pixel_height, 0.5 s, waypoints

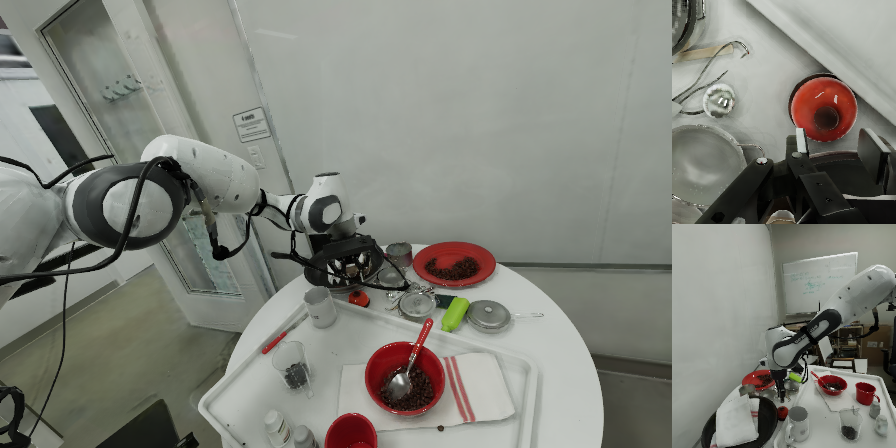R -64 500 703, 0 100 0, -100 0 -3, 39. Camera 597, -10 39 91, 97 24 0

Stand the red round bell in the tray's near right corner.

R357289056500500500501
